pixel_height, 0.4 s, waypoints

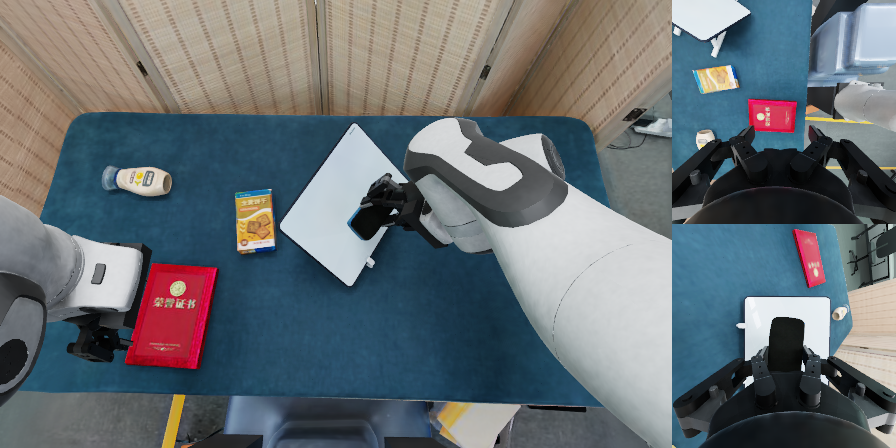R 72 689 297, -61 78 12, -69 -60 40, 49. L -299 560 89, 0 100 -4, -2 -4 -100, 85. Camera 863, -1 93 37, 100 1 0

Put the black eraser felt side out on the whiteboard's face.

R366204140497500505460
